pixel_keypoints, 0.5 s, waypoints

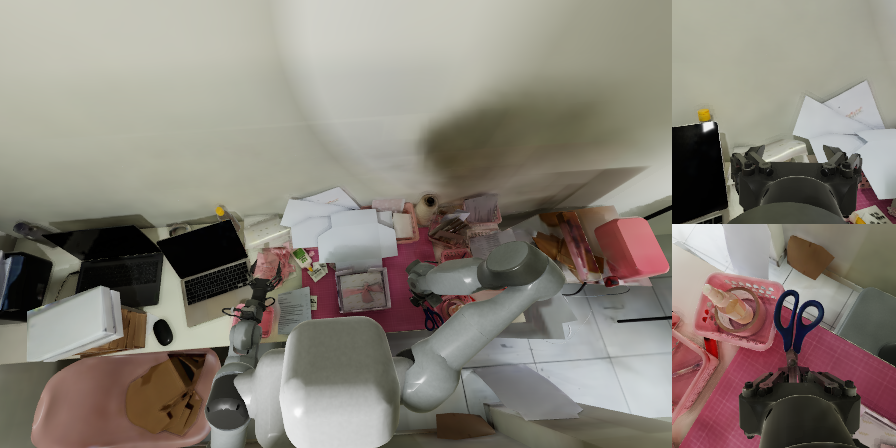R 341 315 1241, 22 46 86, -80 59 -12, 15. L -260 144 1191, 10 -79 60, 99 8 -6, 89. Camera 1364, -1 -38 -92

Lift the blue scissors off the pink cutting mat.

R572595502574610499569612502 L423590465445554474427546473
